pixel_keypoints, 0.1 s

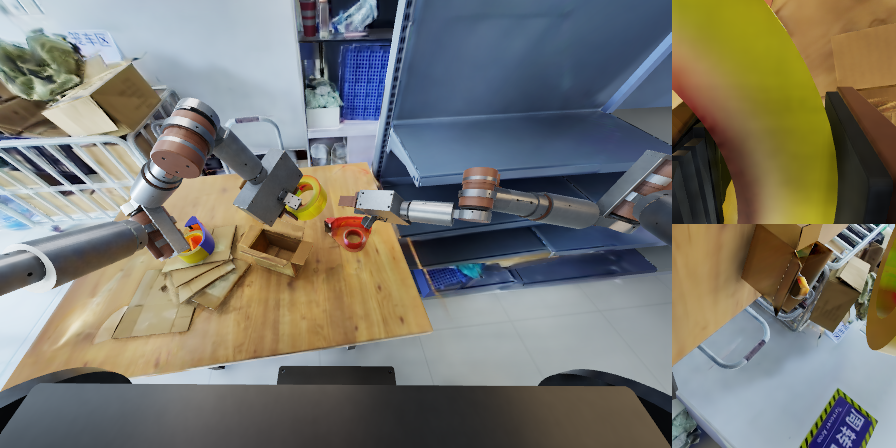R 43 -50 592, -78 -12 61, -58 -22 -79, 72. L -105 -34 558, 35 42 84, -45 86 -25, 25. Base. Head 0 52. Camera 652, 0 -63 -78

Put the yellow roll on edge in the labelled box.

R560477445519480432506460429 L431440500458485506462475494 B500500500
